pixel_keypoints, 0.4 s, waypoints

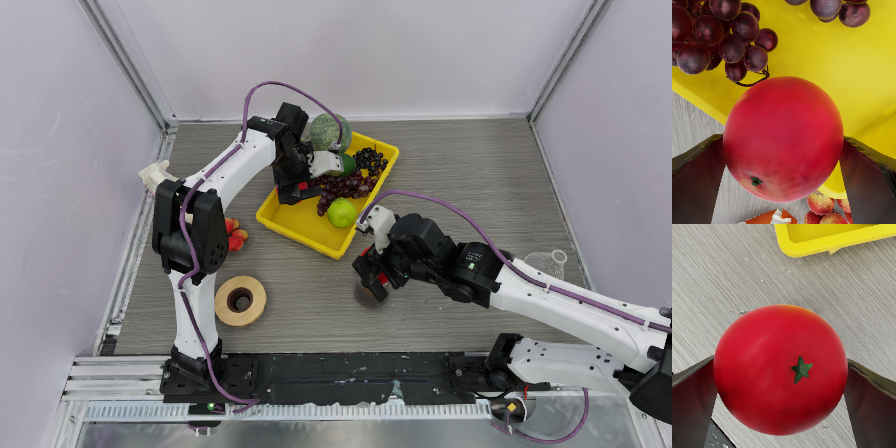R 86 85 753, -54 -5 84, 63 -68 37, 83. L -110 -95 923, 24 27 93, 18 93 -31, 74. Camera 853, -3 -50 -87

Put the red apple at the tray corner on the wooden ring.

R590544415527564426561505432 L407446332432489364422461351
